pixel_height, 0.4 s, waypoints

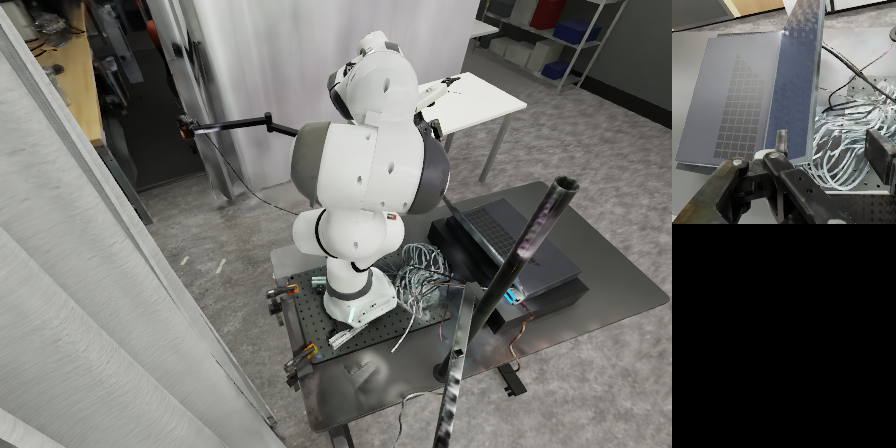R 252 555 716, 51 75 -43, -83 29 -48, 59. Camera 957, 0 74 67, 100 0 0

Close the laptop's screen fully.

R443160431508516486499
